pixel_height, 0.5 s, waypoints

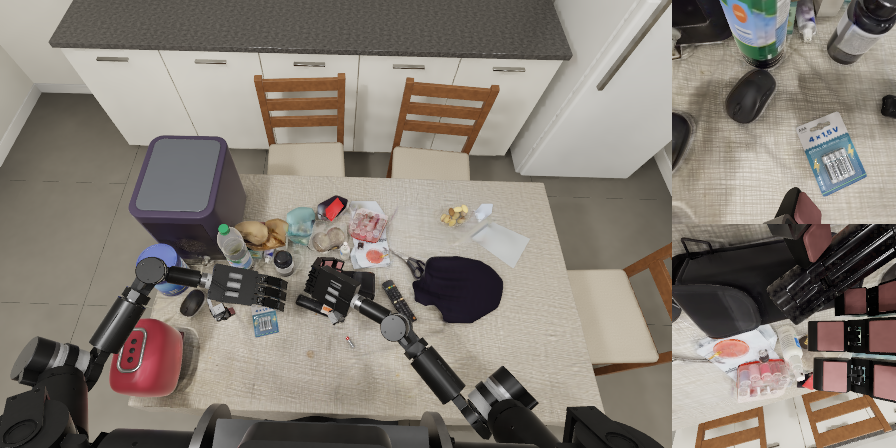R -7 1261 438, -52 86 0, -23 -14 96, 29, tips -27 91 160, -23 139 167, -41 136 122, -38 157 98. L -306 1239 357, 22 67 -71, -62 -47 -63, 115, tips -31 -93 163, 50 -213 208, 42 -241 185, 42 -259 153. Camera 1371, 0 88 47, 100 0 0

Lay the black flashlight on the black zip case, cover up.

R334281110500504500499t500500500i500500500m500500500r500500500 L242305132500500500499t500500500i500500500r499500500
